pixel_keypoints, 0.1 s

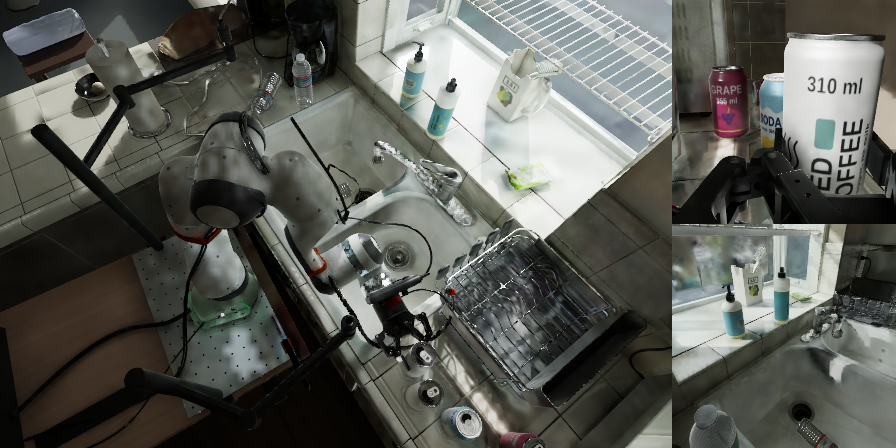R 194 321 867, 42 79 -45, -90 39 -18, 57. Camera 1013, 0 -47 -88

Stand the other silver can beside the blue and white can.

R559637511599694514568718511
